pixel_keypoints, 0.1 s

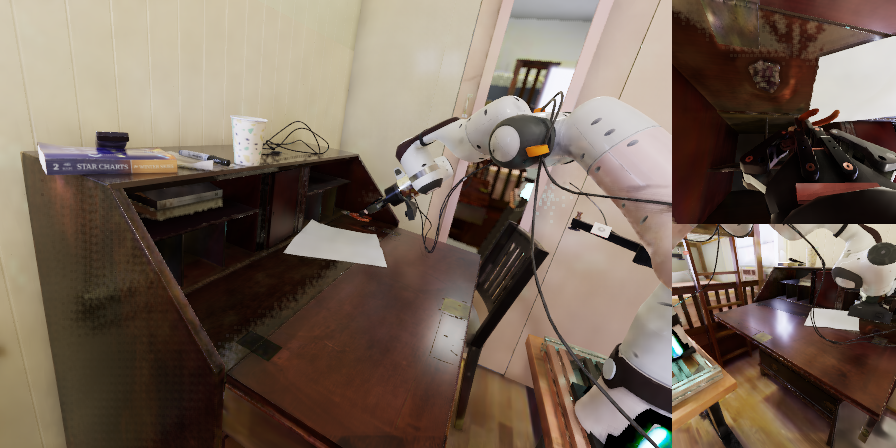R 100 -41 1214, -80 46 40, -30 27 -92, 10. Camera 417, 15 -93 -33

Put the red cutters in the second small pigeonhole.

R554460495527482492527484500
